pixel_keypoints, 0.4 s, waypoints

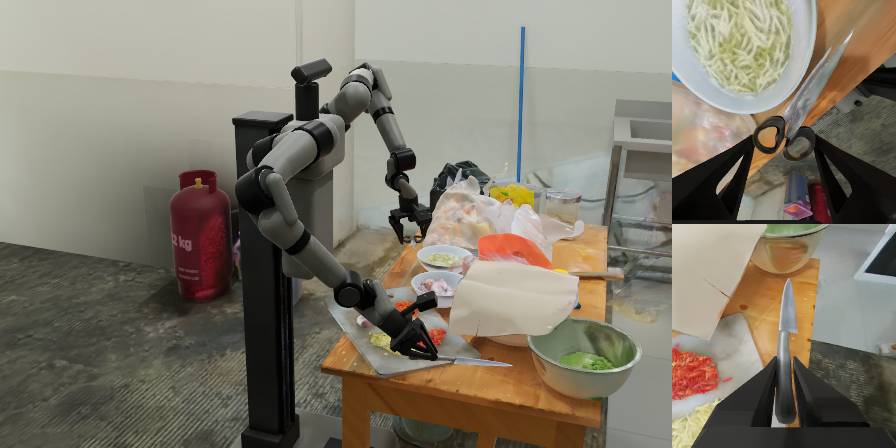R 209 282 1580, 77 62 11, -13 33 -94, 20. L 229 41 2174, 13 93 34, -94 23 -27, 69. Base. Camera 865, 0 -94 -34

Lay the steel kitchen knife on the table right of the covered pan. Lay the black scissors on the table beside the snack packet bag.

R570663502612705500612716504 L568486512559547512583537511 B500500500
